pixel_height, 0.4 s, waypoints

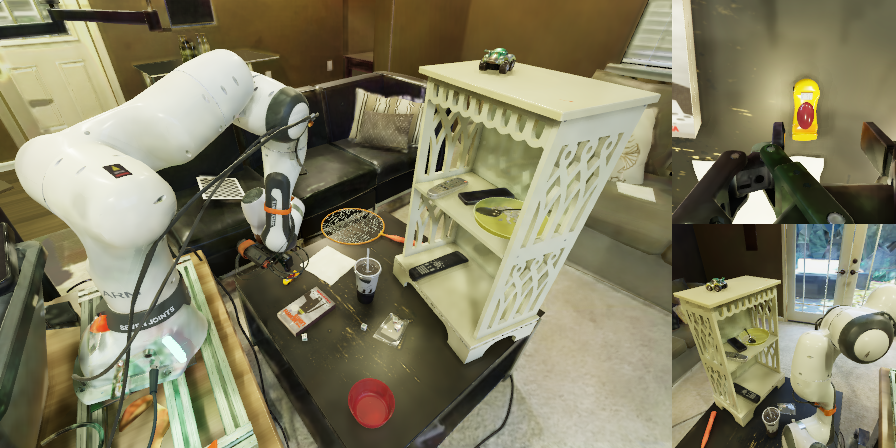R -211 818 877, 12 98 18, -75 -3 66, 57. Camera 912, -1 59 81, 100 2 0

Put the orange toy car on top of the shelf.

R284266083500500496501
